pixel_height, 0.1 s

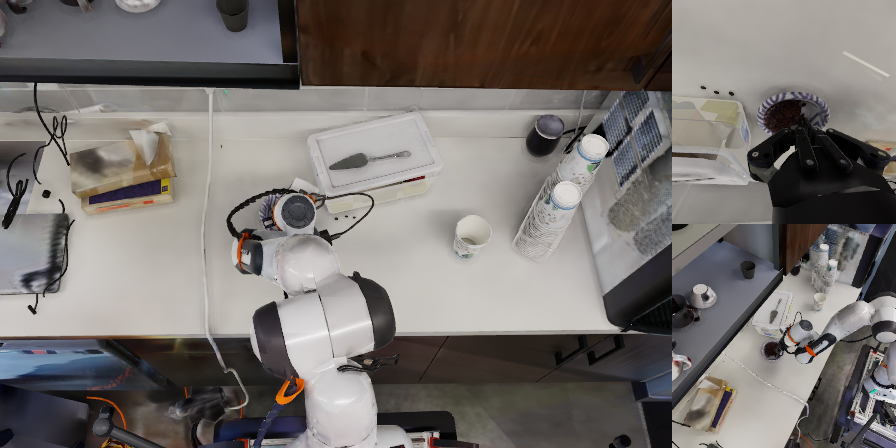R -132 1317 685, -14 90 42, -94 0 -33, 7. Camera 1384, 0 89 45, 100 0 0

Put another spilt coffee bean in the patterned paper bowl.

R284211050499500500493
